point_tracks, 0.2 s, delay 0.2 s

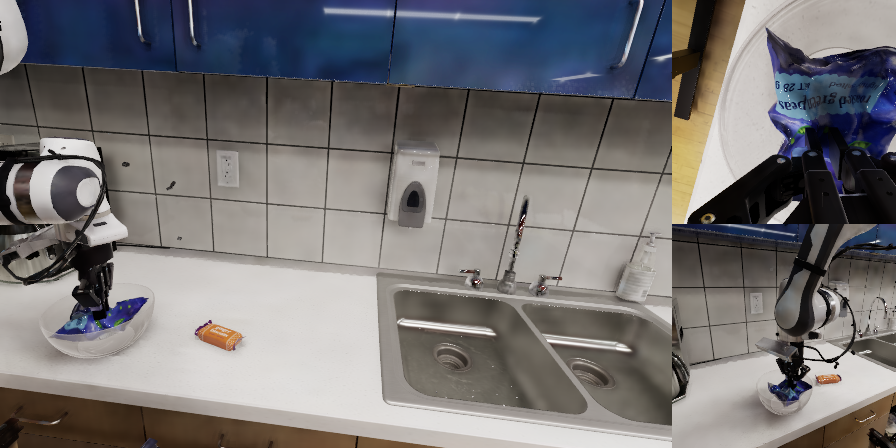R -482 180 674, -5 95 30, -26 -31 91, 12. Camera 499, 6 -95 -31
0: (91.0, 257.8, 0.638)
1: (98.2, 316.0, 0.659)
2: (104.3, 307.3, 0.689)

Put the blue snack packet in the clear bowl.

0: (93.7, 265.4, 0.650)
1: (101.1, 320.5, 0.677)
2: (104.7, 315.0, 0.695)
